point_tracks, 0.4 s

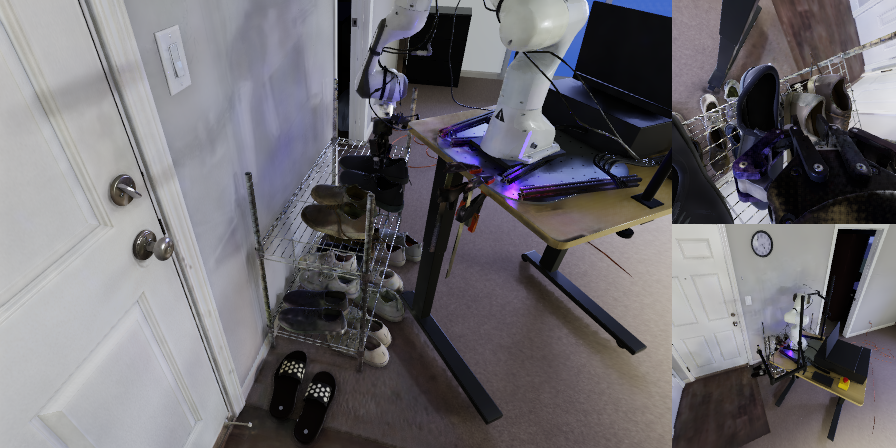R 162 -223 1458, -10 99 8, -59 1 -81, 29. Camera 570, 0 -78 -62
0: (382.2, 133.1, 1.448)
1: (382.0, 165.9, 1.477)
2: (375.5, 164.4, 1.438)

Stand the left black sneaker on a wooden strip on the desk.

0: (385.6, 142.1, 1.481)
1: (385.8, 174.0, 1.507)
2: (379.3, 172.6, 1.468)
